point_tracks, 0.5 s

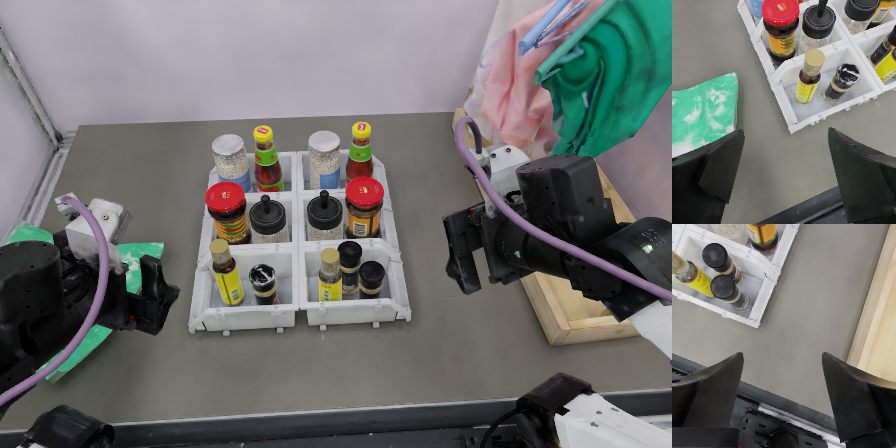R 190 43 683, -32 -10 94, 90 -34 27, 81. L -255 75 673, 29 -39 87, 95 25 -20, 82. Camera 765, 0 -65 -76
0: (538.8, 272.0, 0.569)
1: (445.4, 269.2, 0.669)
2: (507.0, 242.4, 0.696)
10: (77.9, 332.6, 0.569)
11: (177.9, 290.5, 0.663)
12: (111.3, 270.0, 0.684)

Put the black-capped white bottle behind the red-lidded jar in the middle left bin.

0: (532.8, 273.9, 0.577)
1: (441.2, 276.5, 0.676)
2: (502.5, 249.0, 0.706)
10: (78.0, 332.6, 0.568)
11: (178.1, 290.5, 0.663)
12: (111.1, 270.0, 0.684)
